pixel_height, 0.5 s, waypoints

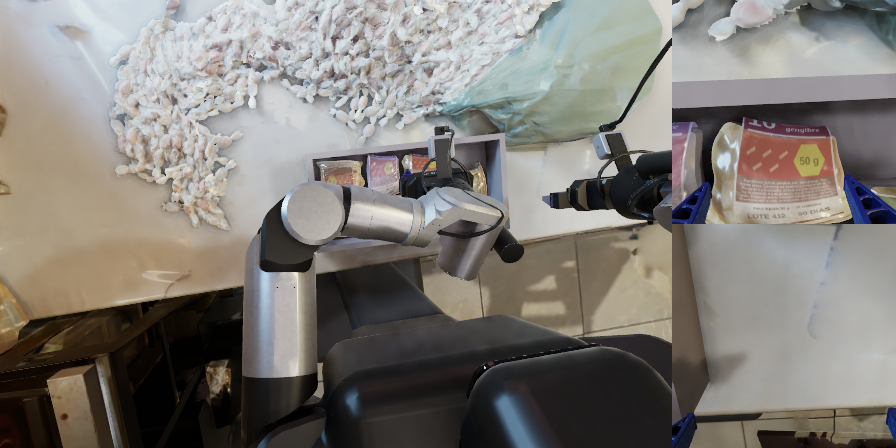R 539 762 -37, 0 100 0, 99 0 11, 102. L 270 843 14, 3 91 41, 99 -8 11, 74. Camera 914, 9 99 -12, 100 -9 0

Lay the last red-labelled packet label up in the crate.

R571195153500500500501 L391168135501501499509
